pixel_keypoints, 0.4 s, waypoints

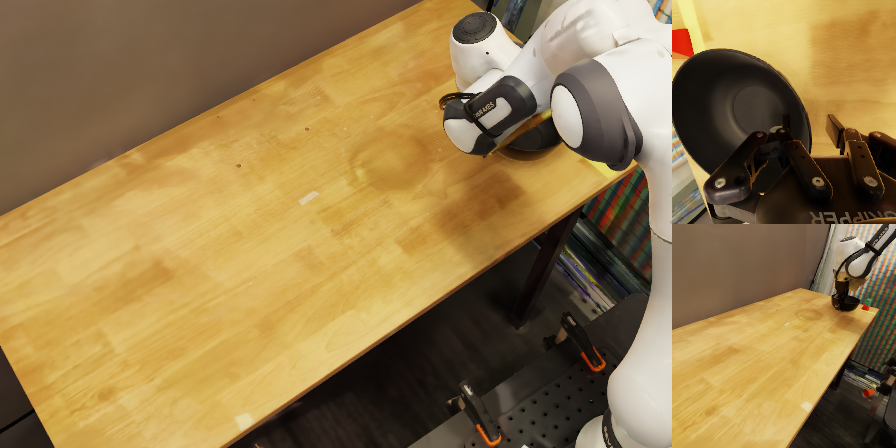R 297 -151 1482, 26 43 86, -83 55 -3, 42. Camera 1181, 0 -56 -83

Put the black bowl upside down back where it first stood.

R651328503660375503651384504
